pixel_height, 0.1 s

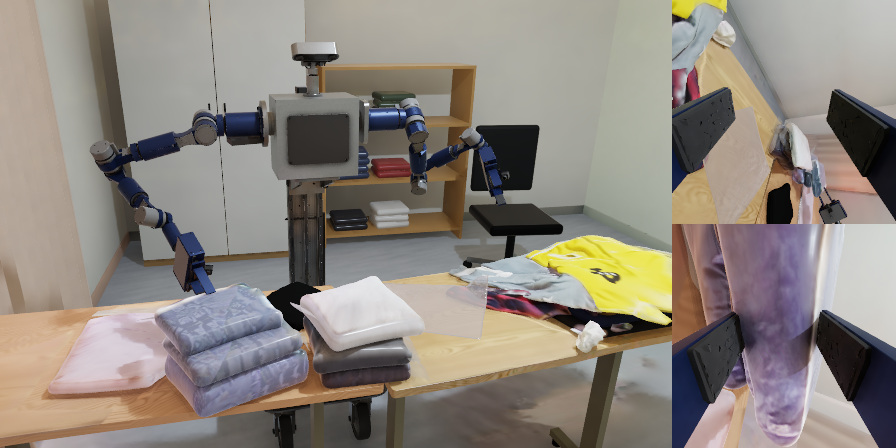R -345 667 1256, 54 47 -70, 29 -88 -37, 52. L 545 501 1673, -2 31 -95, -35 -89 -29, 72. Camera 848, 0 34 94, 100 0 0

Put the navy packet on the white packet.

R207297179499500500528 L499193347500500500501
